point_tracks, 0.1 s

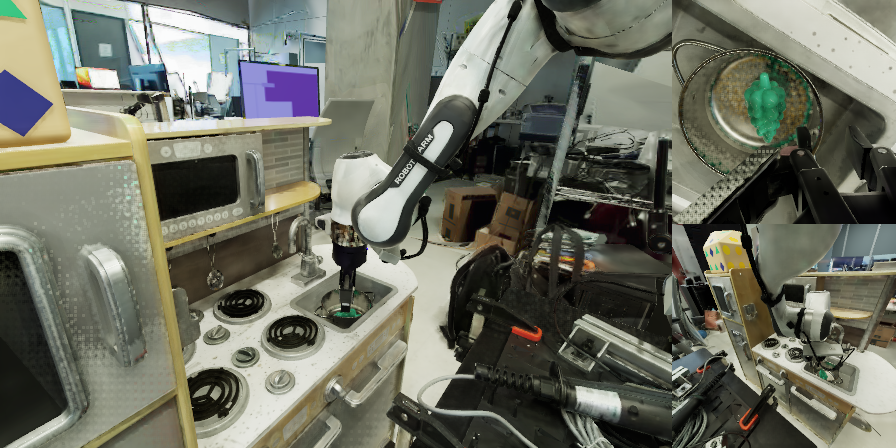R 25 181 771, -3 91 42, -11 42 -90, 27. Camera 549, 3 -93 -36
0: (349.1, 257.6, 0.720)
1: (347.5, 296.4, 0.792)
2: (345.9, 309.4, 0.749)

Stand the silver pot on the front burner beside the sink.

0: (347.6, 270.5, 0.733)
1: (346.1, 307.4, 0.805)
2: (344.4, 320.9, 0.762)
